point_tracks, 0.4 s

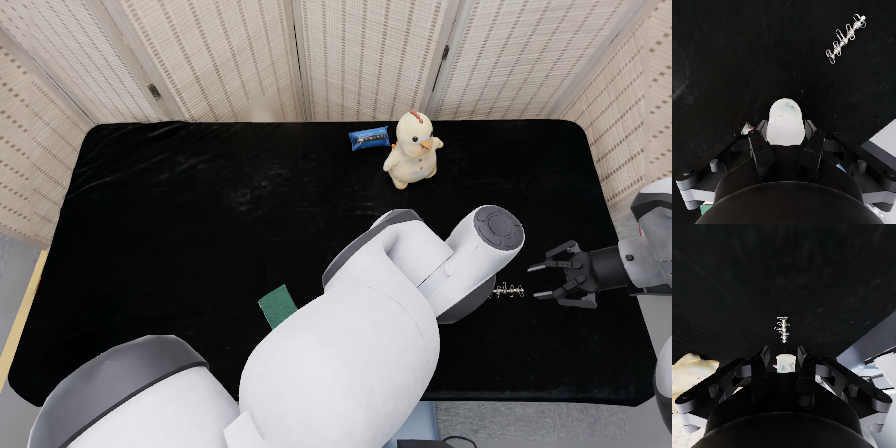R 435 124 768, -65 32 69, 2 92 -40, 45. L 216 137 772, 1 41 91, 65 70 -31, 60. Camera 843, -1 -40 -92
0: (605.6, 268.8, 0.684)
1: (536.3, 267.2, 0.781)
2: (544.0, 297.2, 0.755)
10: (453.1, 272.0, 0.662)
11: (450.8, 302.3, 0.759)
12: (423.4, 274.2, 0.784)

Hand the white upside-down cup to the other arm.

0: (605.6, 268.8, 0.685)
1: (536.3, 267.2, 0.781)
2: (544.0, 297.1, 0.755)
10: (450.7, 274.4, 0.676)
11: (449.2, 303.4, 0.773)
12: (422.2, 275.6, 0.798)
